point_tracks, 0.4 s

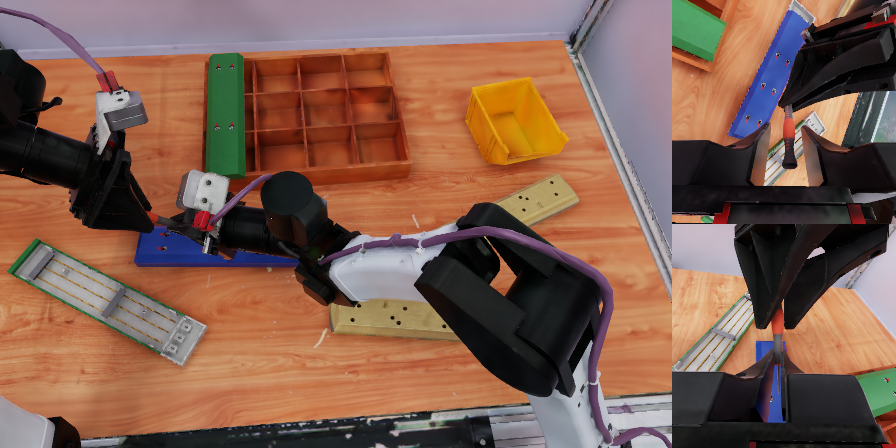R -217 0 646, -99 -14 9, 15 -96 22, 9. L -251 -16 625, 73 25 63, 42 56 -72, 39. Camera 697, 2 -46 -89
0: (262.0, 236.1, 0.635)
1: (173.3, 234.0, 0.643)
2: (178.1, 213.5, 0.649)
10: (41.4, 183.6, 0.550)
11: (147.5, 224.5, 0.604)
12: (141.4, 200.0, 0.647)

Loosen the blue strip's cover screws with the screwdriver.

0: (262.2, 236.9, 0.637)
1: (174.7, 232.1, 0.647)
2: (178.1, 217.9, 0.651)
10: (47.5, 188.4, 0.555)
11: (151.2, 230.4, 0.610)
12: (144.7, 206.4, 0.653)
